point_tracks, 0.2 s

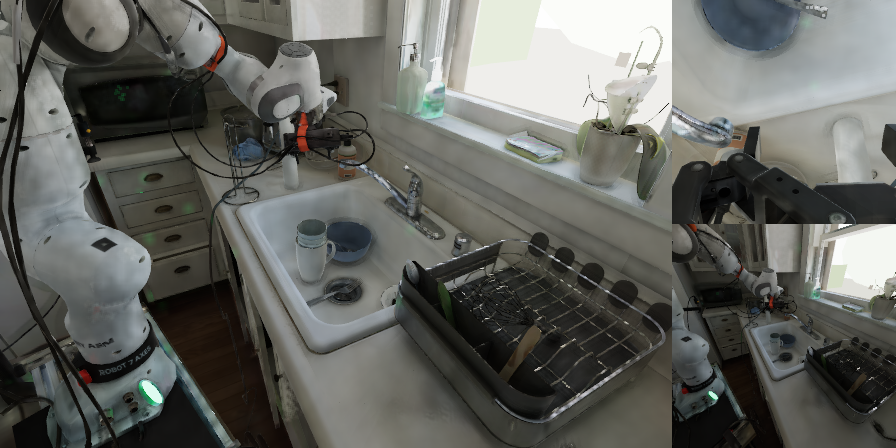R -65 -186 1038, 6 53 85, -99 14 -2, 88. Camera 589, 0 -84 -55
0: (308.6, 129.0, 0.936)
1: (332.1, 157.5, 1.039)
2: (295.2, 162.5, 1.037)

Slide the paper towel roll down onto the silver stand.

0: (308.6, 137.4, 0.960)
1: (328.1, 160.6, 1.074)
2: (292.5, 166.8, 1.061)
